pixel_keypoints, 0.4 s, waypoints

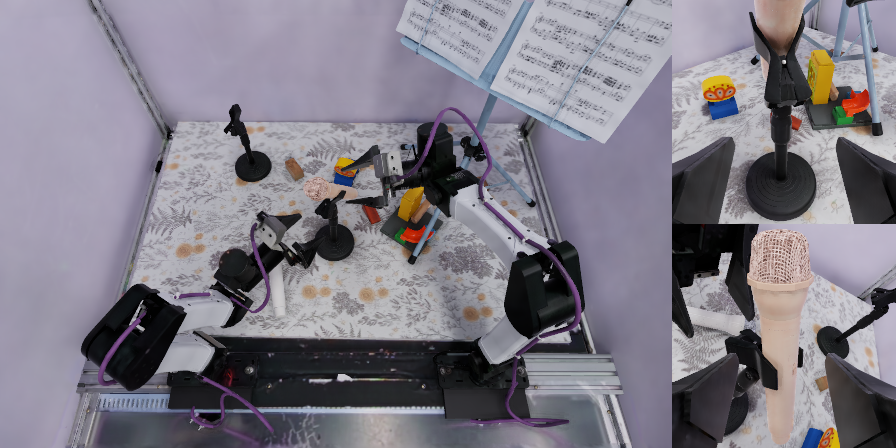R 27 -82 857, -99 13 7, -13 -99 2, 66. L -64 7 921, 70 -68 23, 71 60 -37, 77. Camera 989, -1 -50 -87

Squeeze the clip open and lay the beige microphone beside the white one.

R567430519515475516509412519 L434560500486523501459487498
